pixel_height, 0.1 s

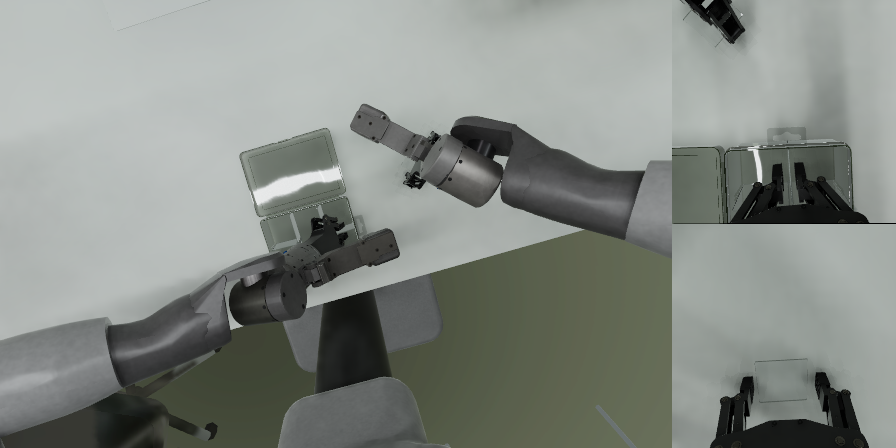R 141 750 -38, 0 100 0, 46 0 89, 58. L 3 719 -159, 36 93 12, 30 0 -95, 12. Camera 762, -1 98 -20, 100 1 0

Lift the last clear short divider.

R419160012500499500483 L341232048500500500499
